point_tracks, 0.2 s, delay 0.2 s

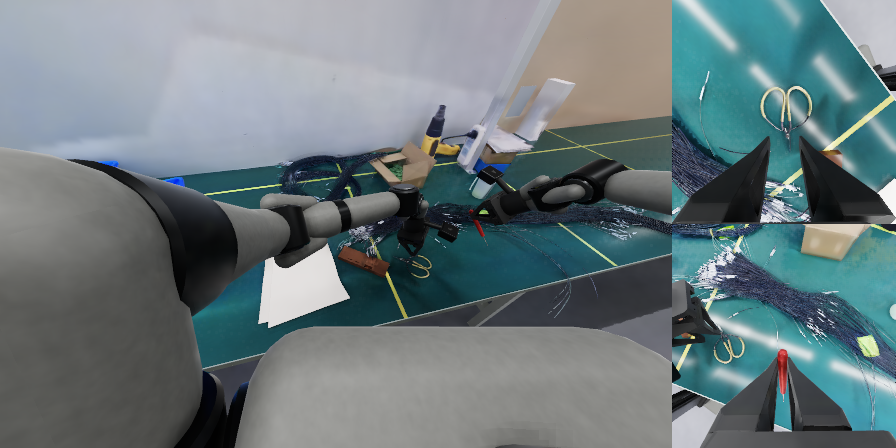R 405 -26 619, -30 24 92, 83 -41 38, 11. L 240 76 655, 23 77 59, -50 62 -60, 34. Base. Camera 592, 0 -69 -72
0: (521.5, 201.0, 0.508)
1: (472.7, 217.2, 0.613)
2: (478.9, 213.0, 0.624)
10: (413.6, 218.0, 0.584)
11: (411.7, 255.0, 0.639)
12: (416.8, 242.8, 0.672)
base: (0.000, 0.000, 0.000)

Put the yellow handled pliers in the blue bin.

0: (521.4, 200.9, 0.508)
1: (473.7, 216.4, 0.615)
2: (477.7, 213.7, 0.622)
10: (418.9, 225.1, 0.589)
11: (412.6, 260.3, 0.650)
12: (417.7, 247.8, 0.683)
